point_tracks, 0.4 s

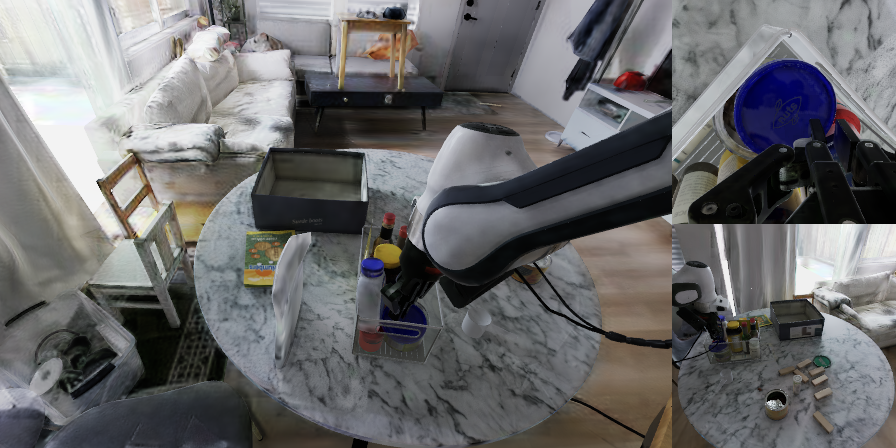R 112 158 583, -20 80 56, -78 22 -59, 12. Camera 600, 5 -77 -64
0: (421.7, 263.3, 0.515)
1: (404.2, 309.0, 0.592)
2: (392.3, 315.7, 0.574)

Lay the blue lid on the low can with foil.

0: (439.5, 230.2, 0.481)
1: (418.5, 283.4, 0.558)
2: (406.3, 289.7, 0.539)
